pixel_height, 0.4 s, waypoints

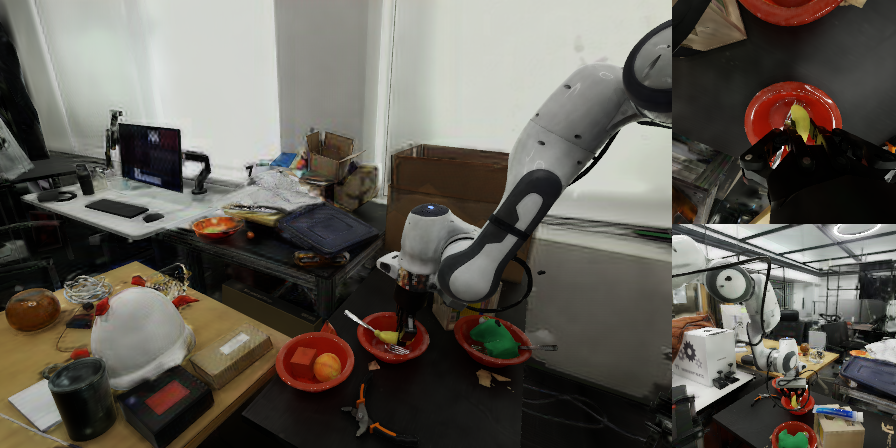R 163 556 664, -7 99 10, -5 10 -99, 27. Camera 611, 0 37 93, 100 -1 0

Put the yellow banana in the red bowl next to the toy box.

R398343040500497500474
